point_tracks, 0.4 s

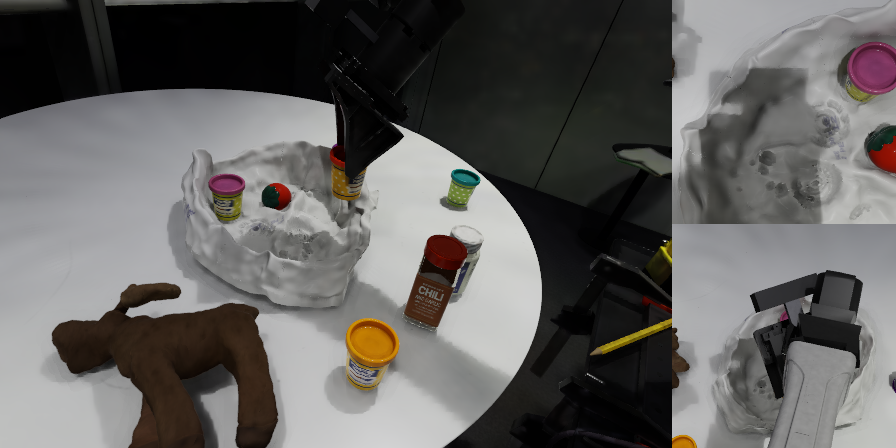R 18 -77 474, -64 69 33, -15 -54 83, 47. Camera 348, 13 -81 -57
0: (421.6, 80.3, 0.434)
1: (356.6, 172.7, 0.446)
2: (346.3, 150.3, 0.501)

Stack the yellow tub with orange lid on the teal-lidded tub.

0: (480.1, 73.1, 0.446)
1: (402.8, 151.9, 0.481)
2: (401.1, 136.9, 0.523)
